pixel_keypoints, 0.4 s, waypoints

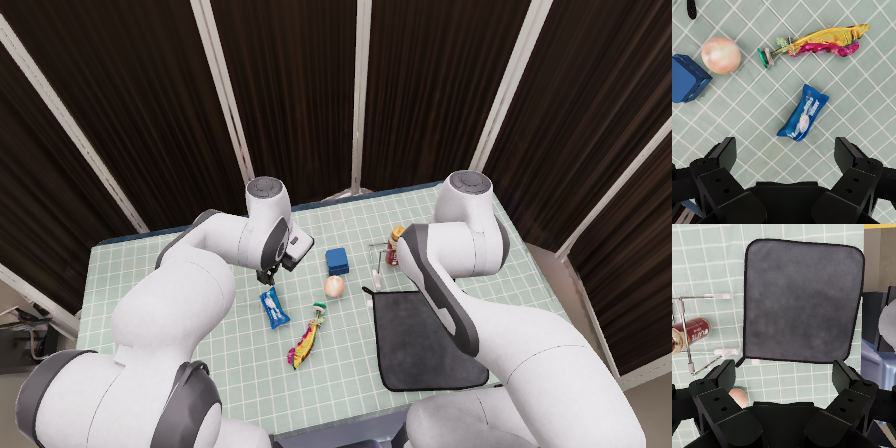R 226 119 961, 0 58 81, 11 81 -58, 85. L -140 116 1065, -1 57 82, -56 68 -48, 85. Camera 1160, -1 -57 -82

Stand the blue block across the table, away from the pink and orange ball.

L487504611473550614506529588
